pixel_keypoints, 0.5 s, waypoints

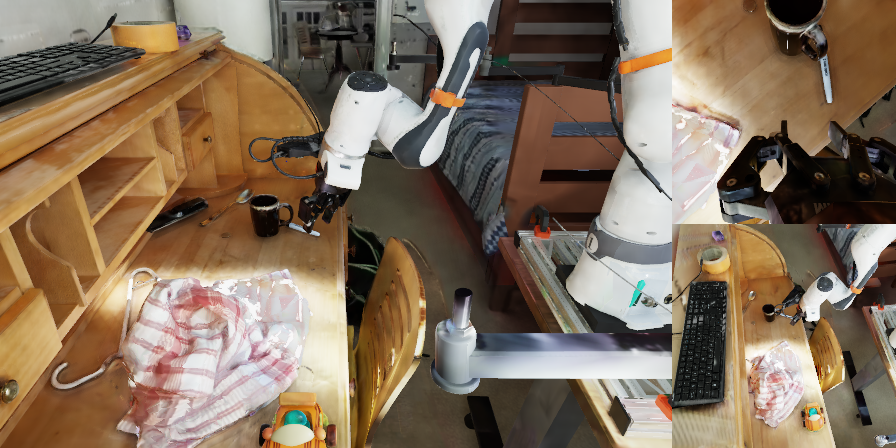R -42 -1 953, -28 71 64, 66 -34 67, 58. Camera 532, 0 -87 -48

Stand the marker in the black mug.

R496423576469491566489471572
